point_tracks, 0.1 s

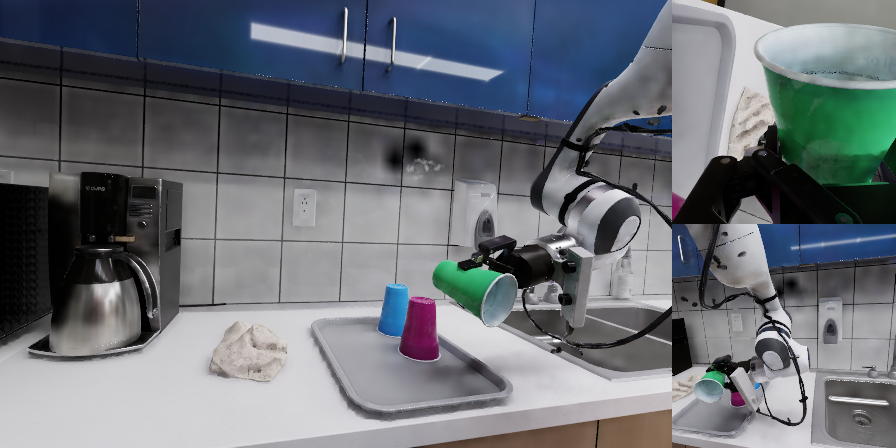R 223 109 577, -95 22 -24, -12 -92 -36, 72. Camera 311, 5 -100 -4
0: (517.6, 268.6, 0.606)
1: (461.9, 307.4, 0.594)
2: (462.8, 262.6, 0.561)

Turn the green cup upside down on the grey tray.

0: (516.3, 268.0, 0.609)
1: (453.6, 297.5, 0.613)
2: (470.4, 268.2, 0.546)
